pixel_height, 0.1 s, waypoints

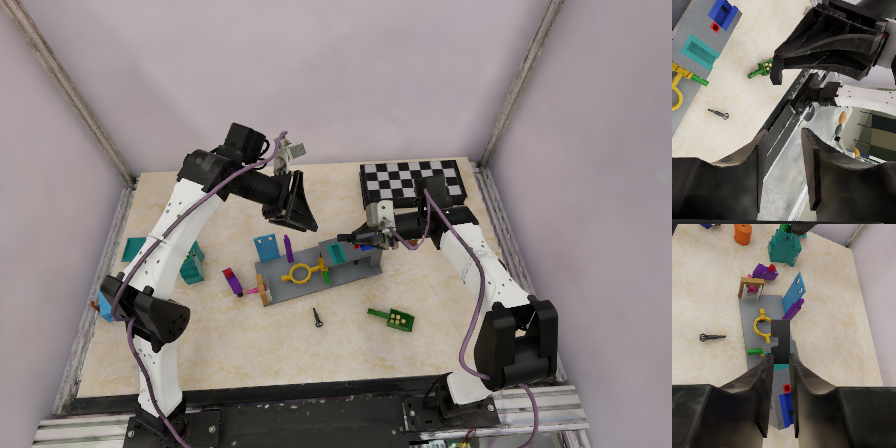R 45 733 464, -95 30 3, -8 -35 93, 18. L -60 662 453, 80 59 6, 56 -71 -43, 37. Camera 983, 0 83 56, 100 0 0

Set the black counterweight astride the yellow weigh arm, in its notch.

R356231275508498504482 L316223311494500494501
